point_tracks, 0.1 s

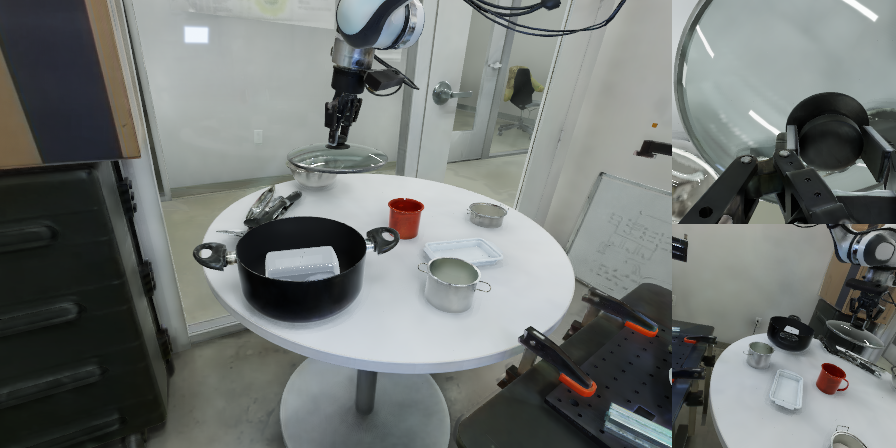R 6 -206 869, -16 84 51, -51 38 -78, 44. Camera 446, 2 -89 -45
0: (347.0, 87.4, 0.807)
1: (344.8, 136.4, 0.894)
2: (331.4, 141.5, 0.844)

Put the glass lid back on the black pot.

0: (347.2, 90.2, 0.765)
1: (340.9, 142.8, 0.837)
2: (335.5, 145.1, 0.818)
